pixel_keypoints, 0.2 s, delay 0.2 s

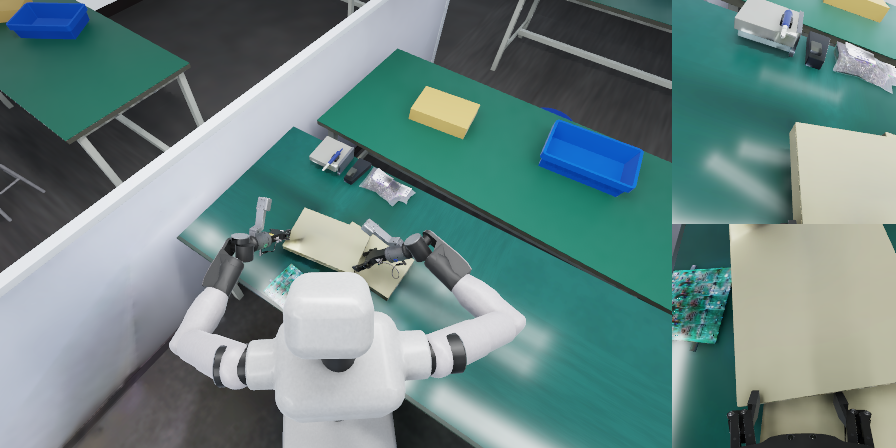R 92 136 1308, -64 25 72, 52 -55 66, 70. L -185 29 1383, 47 -17 87, 88 18 -44, 0. Camera 1256, 0 -53 -85

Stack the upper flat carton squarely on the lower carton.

R555551492524570493535549493 L441521499462514498458512498
